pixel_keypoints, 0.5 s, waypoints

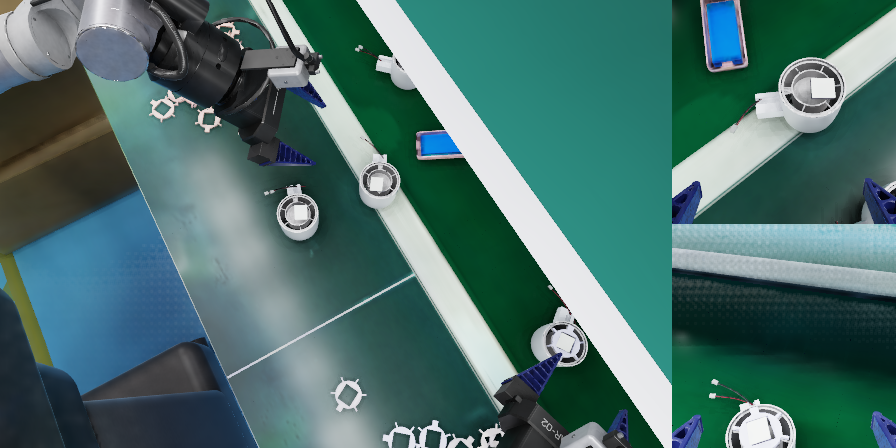R 293 189 570, 67 -57 48, 72 66 -22, 89. L -29 -129 688, 73 30 62, -16 95 -28, 88. Camera 745, 0 -30 -95

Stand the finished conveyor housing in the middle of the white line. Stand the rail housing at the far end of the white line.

R685856546692693545764780552 L443319533493437531515344527
